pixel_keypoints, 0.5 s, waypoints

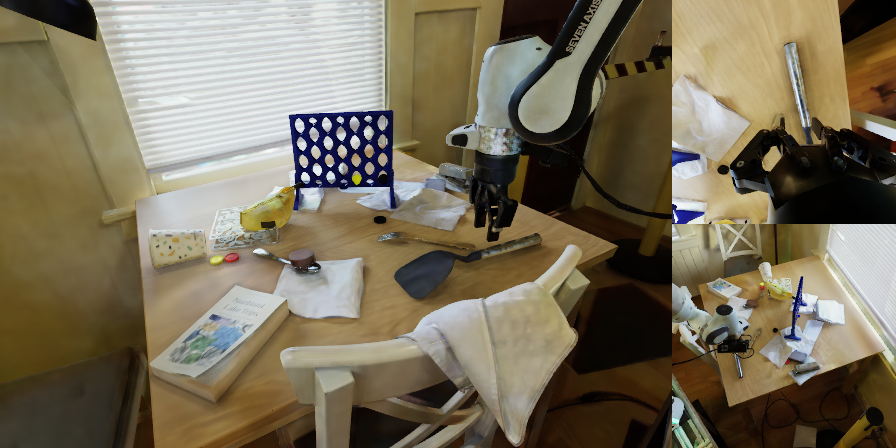R 303 11 757, 8 87 49, 13 48 -87, 52. Camera 459, -7 -87 -48

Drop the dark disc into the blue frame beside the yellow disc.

R614416570615483558605506570
